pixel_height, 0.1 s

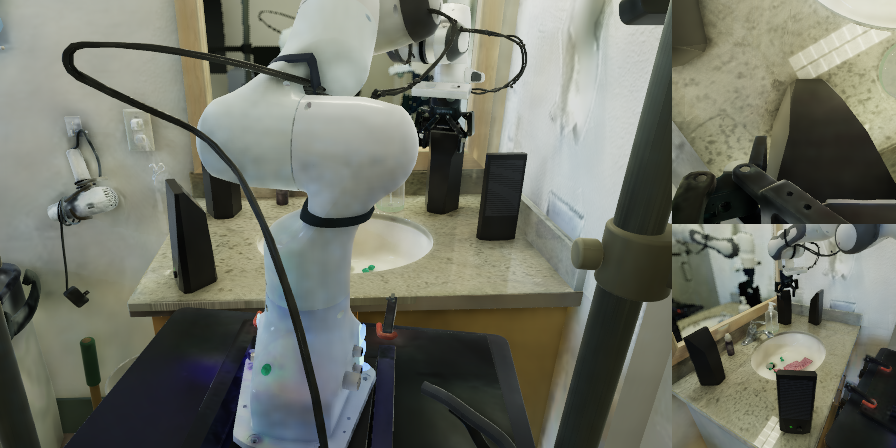R 273 355 1274, -1 100 -4, -89 1 46, 87. Camera 526, 0 40 91, 100 0 0

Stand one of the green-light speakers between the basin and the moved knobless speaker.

R443151170503501500501
